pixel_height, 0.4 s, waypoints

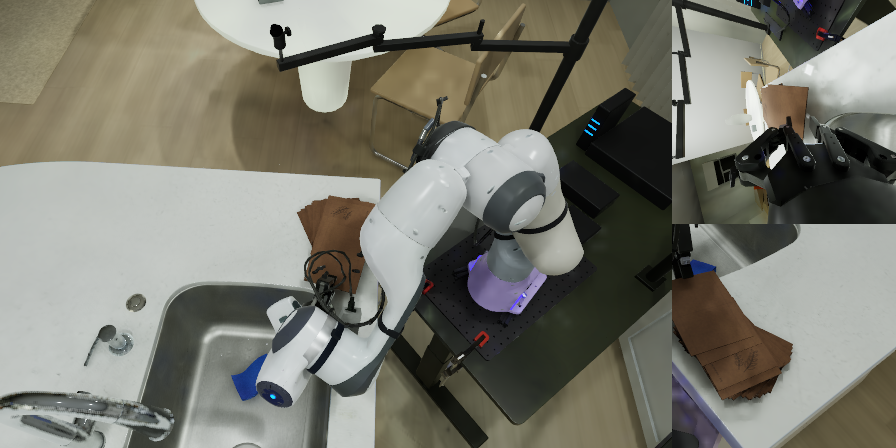R -7 996 476, 27 49 83, -12 87 -47, 36. Camera 1039, 0 84 55, 100 -1 0

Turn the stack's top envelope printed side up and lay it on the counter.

R331282045500499504475
